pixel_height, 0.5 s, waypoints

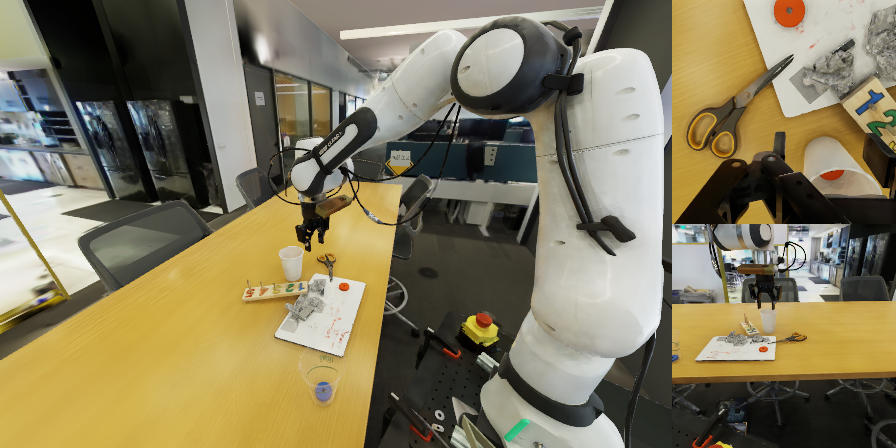R -71 408 693, 2 100 0, -60 1 -80, 58. Camera 565, 0 43 90, 100 0 0

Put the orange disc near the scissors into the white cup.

R338259123501519502501
